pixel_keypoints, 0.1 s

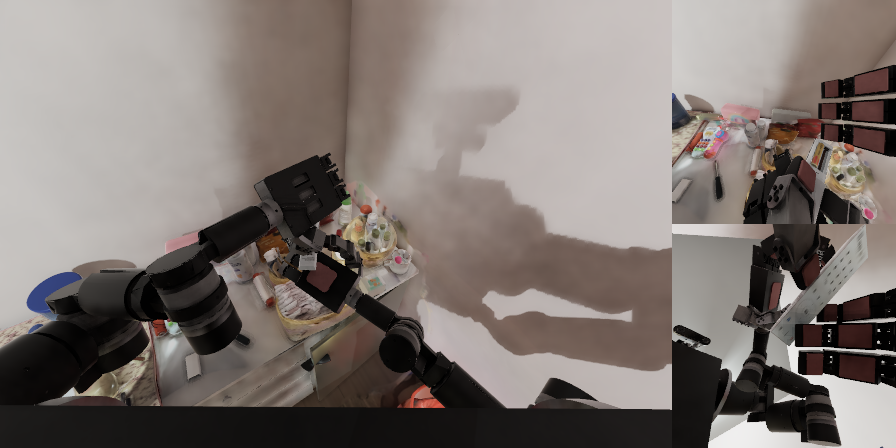R -67 41 628, -12 -99 5, -98 12 -16, 14, tips -23 91 164, -23 132 160, -38 118 105, -36 140 83. L -82 -17 617, 40 52 75, 5 81 -58, 60, tips -24 -98 158, -21 -160 172, -29 -180 147, -28 -199 119. Base. Camera 862, 1 -68 -73

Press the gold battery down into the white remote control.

R477605500477525499466528501t500500500i499501501m500500500r500499499 L432441503463510502464472497t500500500i500501500m500500500r500500500 B500500500
